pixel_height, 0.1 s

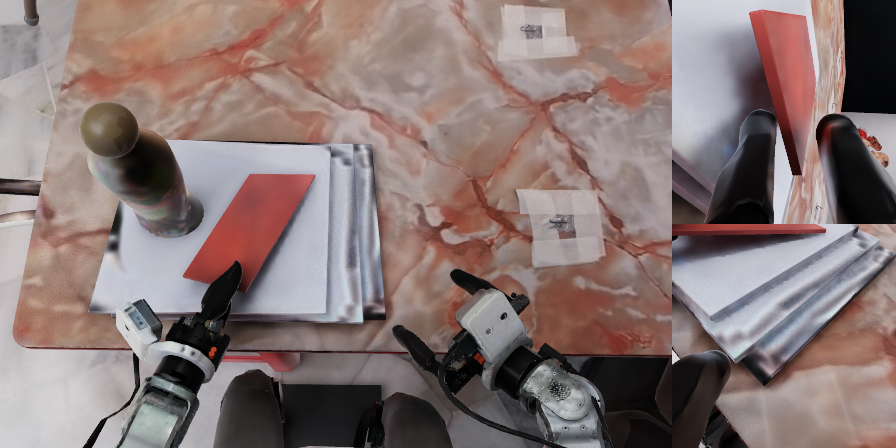R 106 638 139, -61 43 67, 73 -3 68, 75. L -119 666 174, 31 34 89, 28 -92 26, 20. Camera 1065, 0 94 34, 100 0 0

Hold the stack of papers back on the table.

R431305427500500500501 L238279396493508518518
